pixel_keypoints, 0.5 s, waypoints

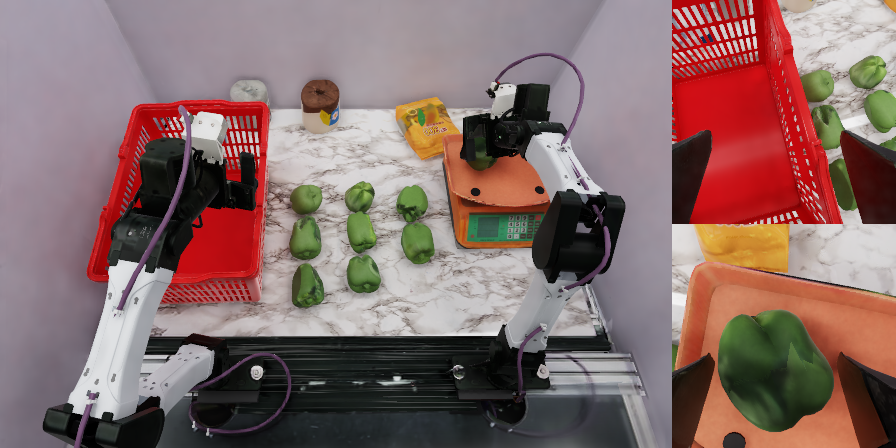R 365 -189 1026, -16 -24 96, 97 -19 11, 103. L -200 -88 761, 19 -55 81, 98 19 -11, 104. Camera 959, 0 -49 -87

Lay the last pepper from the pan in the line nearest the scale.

R670399522619404519667391522 L361480500424437500360420500
